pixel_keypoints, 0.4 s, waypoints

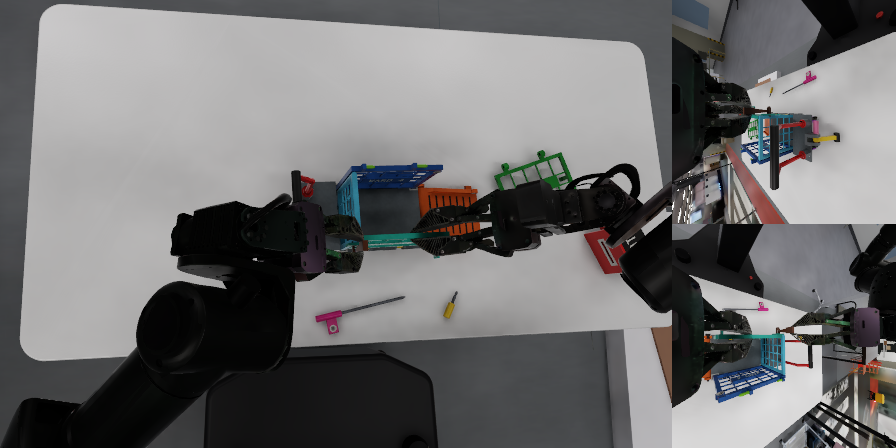R 124 18 721, -83 15 54, -7 -98 17, 8. L 32 30 664, 57 8 82, -7 -99 15, 15. Camera 843, 18 -16 -97

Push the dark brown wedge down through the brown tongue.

R663501502583529503581510502 L468526514521523510522544513
